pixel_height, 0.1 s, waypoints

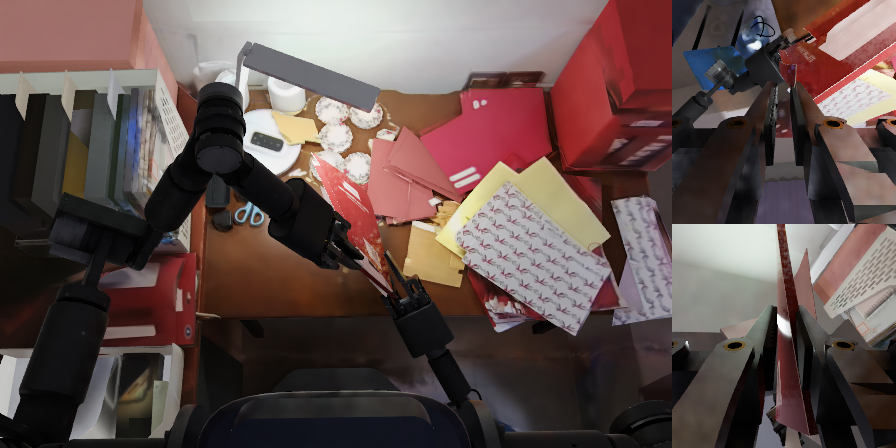R 95 1076 310, -50 -33 80, -84 42 -35, 12. L 28 904 263, 49 86 -14, 27 -1 96, 9. Camera 1205, 0 94 34, 100 0 0

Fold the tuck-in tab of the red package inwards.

R385261129500500501488 L360260308500501501501
